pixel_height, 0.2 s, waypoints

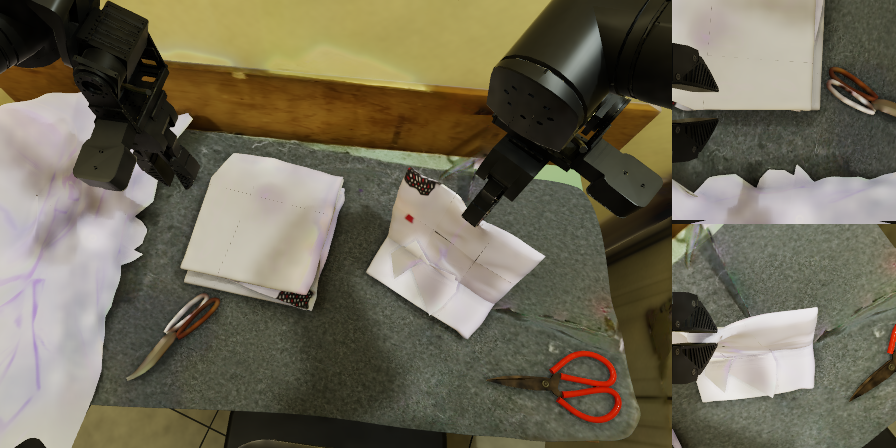R 209 565 249, -3 100 -4, -70 -5 -71, 9. L -252 579 320, 0 100 0, -98 0 19, 26. Camera 758, 0 92 38, 100 0 0

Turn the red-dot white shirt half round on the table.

R487195208503523497491 L178177178500500499501
